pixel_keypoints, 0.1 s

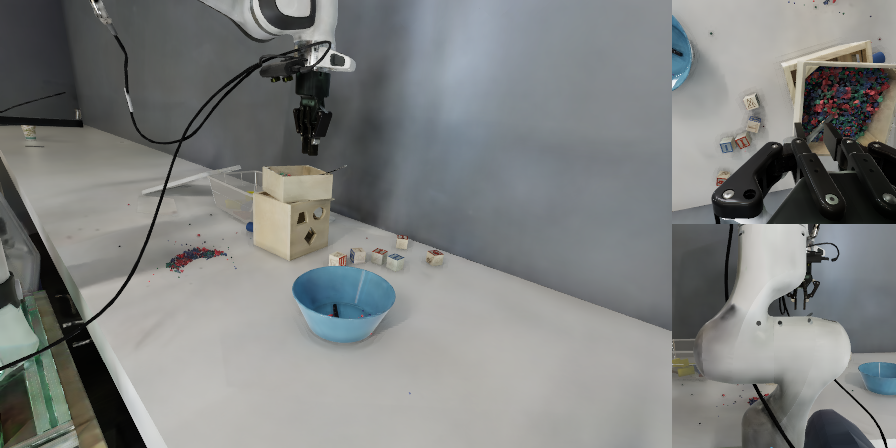R -60 -173 787, -7 94 32, -54 -31 78, 28. Camera 359, 6 -94 -33

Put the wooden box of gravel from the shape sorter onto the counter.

R476308500479393500469389500
